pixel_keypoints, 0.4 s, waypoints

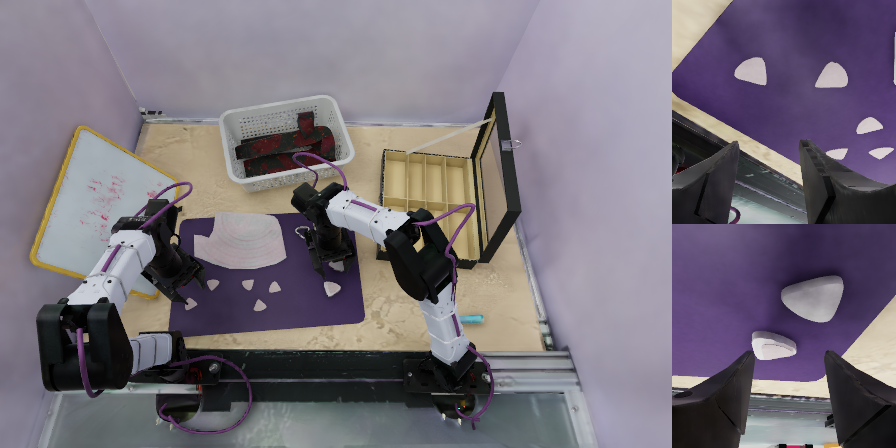R -5 114 1024, 1 53 85, 96 -25 15, 53. L -335 154 946, -4 49 87, 60 -68 42, 44. Camera 990, 4 -49 -87

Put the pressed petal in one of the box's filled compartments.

R497552477487588483508578480 L341568500366586498347612501
